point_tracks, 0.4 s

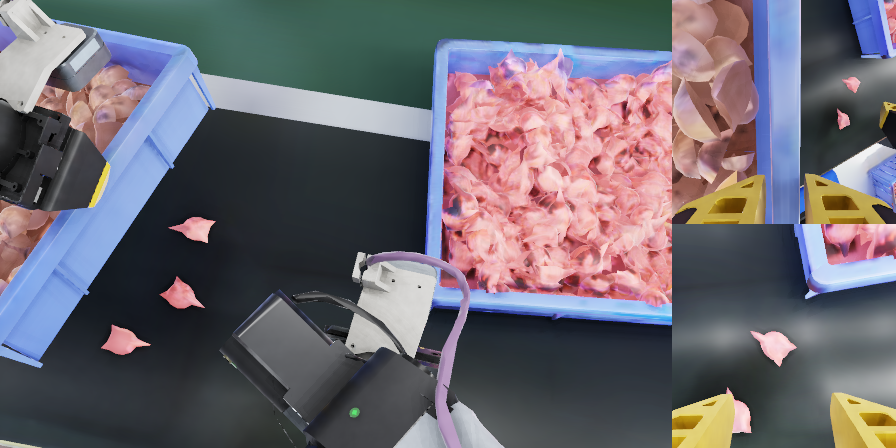R 43 115 710, 18 -11 98, 97 21 -16, 44. L -191 -34 628, 47 25 85, 81 26 -52, 14. Camera 800, 0 -38 -93
0: (365.1, 403.2, 0.593)
1: (349.3, 349.3, 0.715)
2: (422.6, 366.9, 0.705)
10: (-53.2, 123.7, 0.526)
11: (99.0, 184.5, 0.619)
12: (69.4, 174.1, 0.637)

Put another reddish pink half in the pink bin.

0: (325.9, 466.2, 0.591)
1: (307.4, 397.4, 0.711)
2: (381.7, 413.6, 0.706)
10: (-52.1, 125.0, 0.525)
11: (98.3, 181.4, 0.619)
12: (81.5, 175.7, 0.630)
